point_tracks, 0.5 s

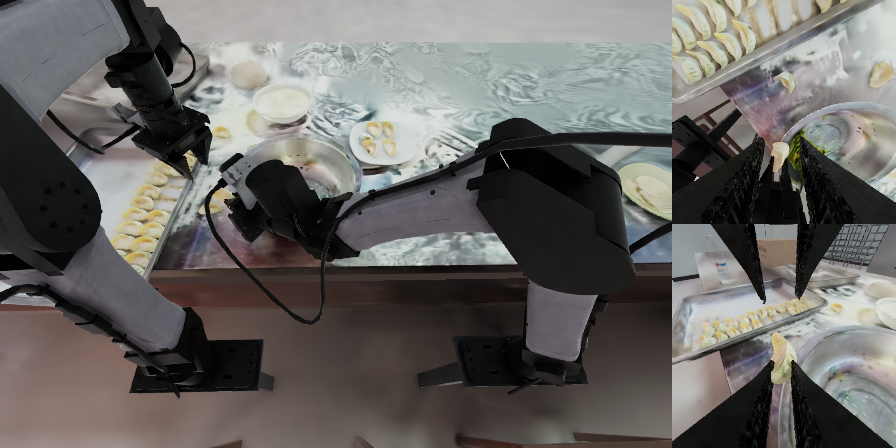R -195 -43 526, -78 -23 57, 55 -68 48, 19. L -260 -104 508, -2 54 84, 46 -74 49, 39. Camera 541, 1 -54 -84
0: (275.3, 214.7, 0.457)
1: (226.1, 207.9, 0.516)
2: (241.2, 194.8, 0.535)
10: (160.9, 109.0, 0.407)
11: (205.6, 157.2, 0.522)
12: (182.5, 177.9, 0.493)

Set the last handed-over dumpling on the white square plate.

0: (305.4, 185.8, 0.429)
1: (250.8, 178.6, 0.489)
2: (266.0, 166.5, 0.507)
10: (135.2, 101.6, 0.411)
11: (185.5, 151.3, 0.526)
12: (161.0, 171.7, 0.496)
